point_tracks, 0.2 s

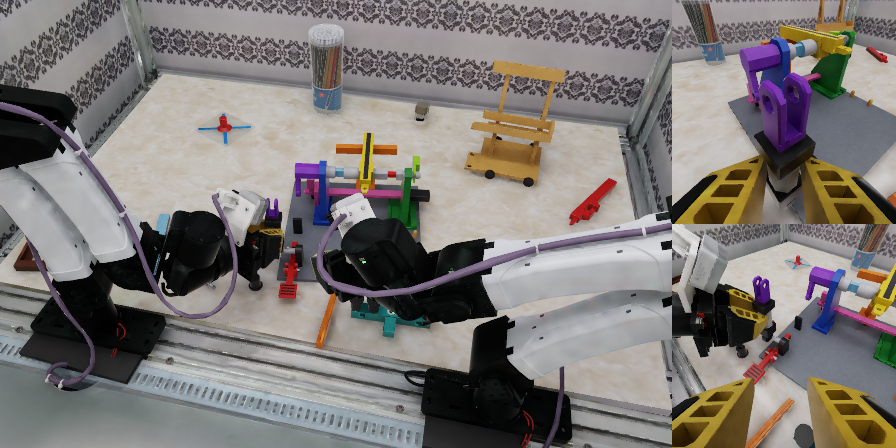R 0 41 830, -48 -24 85, 85 -38 37, 37. L -107 12 938, 62 -34 71, 77 45 -45, 23. Camera 755, -1 -71 -70
0: (381.3, 278.9, 0.729)
1: (319.2, 260.2, 0.820)
2: (352.8, 244.6, 0.841)
10: (214.0, 258.9, 0.852)
11: (280.0, 237.1, 0.928)
12: (261.3, 225.1, 0.947)

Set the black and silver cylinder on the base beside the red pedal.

0: (381.3, 278.7, 0.729)
1: (319.1, 260.1, 0.819)
2: (352.7, 244.4, 0.841)
10: (216.7, 256.8, 0.849)
11: (278.3, 230.7, 0.928)
12: (269.4, 225.2, 0.937)
